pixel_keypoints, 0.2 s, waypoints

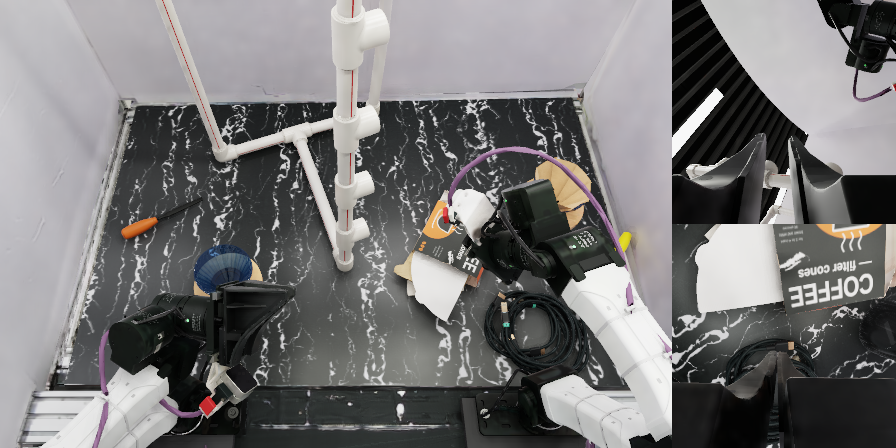R 254 64 883, -32 4 95, 57 -79 23, 0. L -69 97 658, 93 4 -37, 37 -5 93, 17. Camera 976, -2 -50 -86

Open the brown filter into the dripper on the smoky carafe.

R685589532635607521640593524 L368601500454610503438619496
